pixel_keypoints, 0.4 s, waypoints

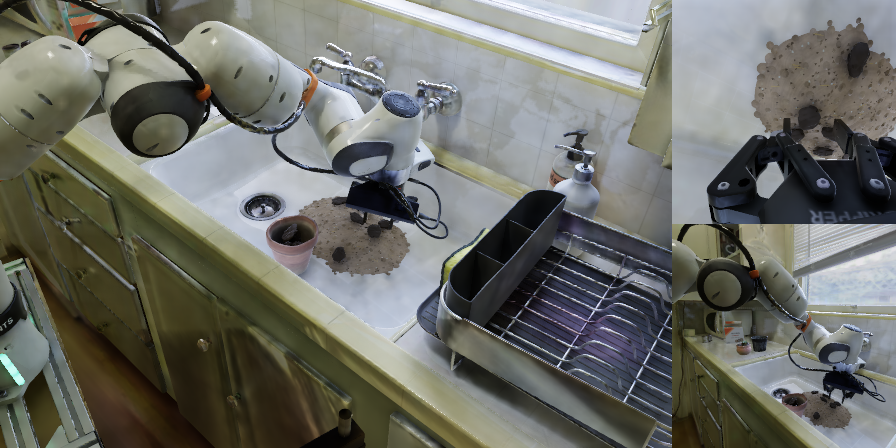R 91 -8 1326, -6 57 82, -96 -26 11, 48. Camera 918, 0 -78 -63

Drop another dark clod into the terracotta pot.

R552440507556494510529483507
